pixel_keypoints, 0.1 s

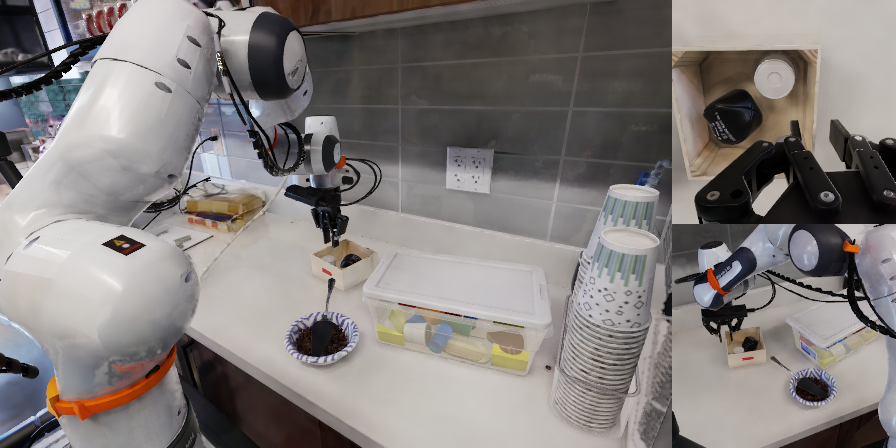R -14 48 1052, 7 92 37, -65 -24 72, 32. Camera 540, -7 -91 -40

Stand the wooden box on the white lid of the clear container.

R492476505502538505488529510
